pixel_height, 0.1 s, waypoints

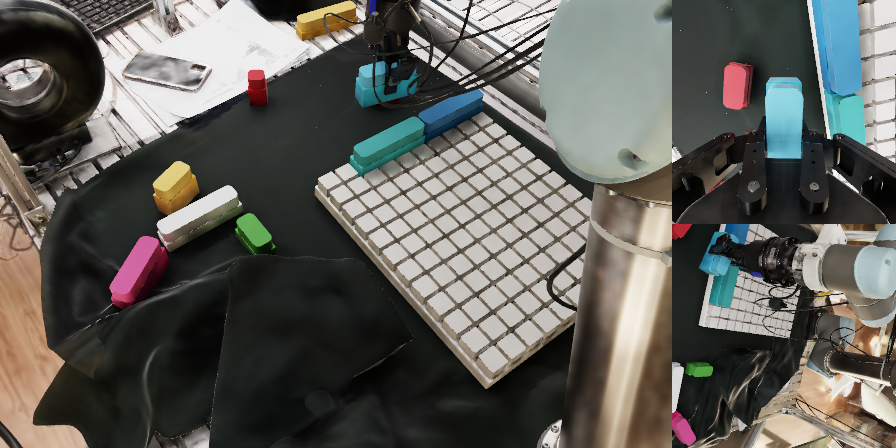R 89 609 742, 0 100 0, 38 0 -93, 32. Camera 716, 1 80 60, 100 -2 0

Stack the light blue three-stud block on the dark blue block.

R428070117499483500468
